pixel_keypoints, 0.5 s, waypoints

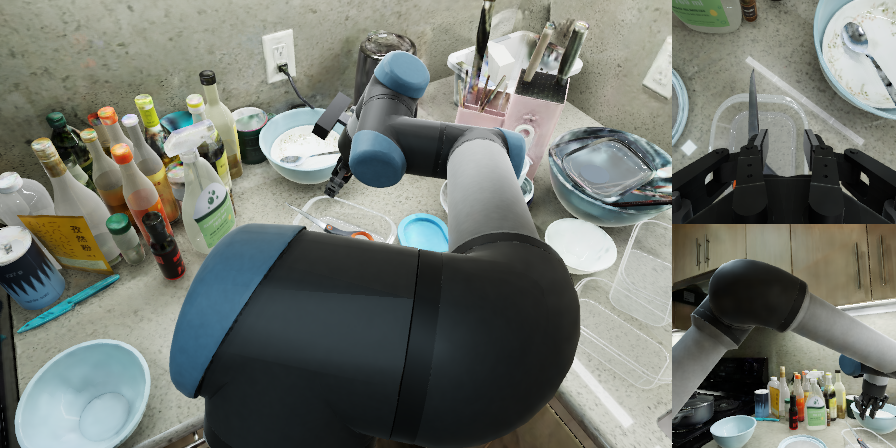R 1 -79 903, -33 46 82, 42 -71 57, 33. Camera 766, 0 -66 -76

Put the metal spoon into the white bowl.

R541316578509379576514354566
